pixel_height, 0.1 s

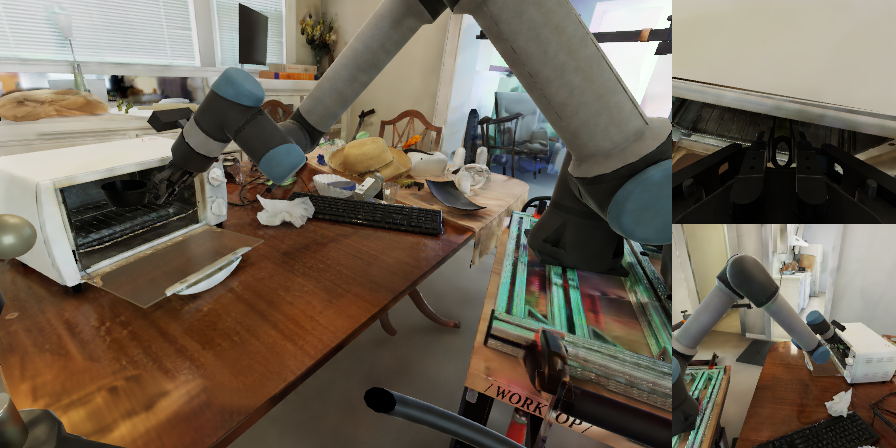R -339 241 655, -65 74 20, 29 0 96, 19. Camera 374, 2 41 91, 100 -4 0

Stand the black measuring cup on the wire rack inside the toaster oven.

R155198117500500499481
